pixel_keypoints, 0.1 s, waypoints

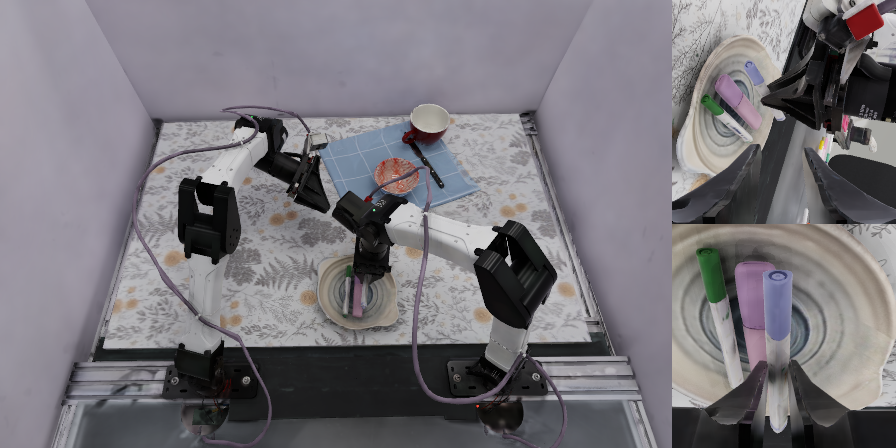R 69 120 952, -3 40 92, 99 12 -2, 11. L -25 -44 946, 89 44 16, 27 -21 -94, 25. Camera 943, -3 -52 -86

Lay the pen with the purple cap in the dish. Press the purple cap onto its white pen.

R536557505531583504539584503 L439434487490464484486473491
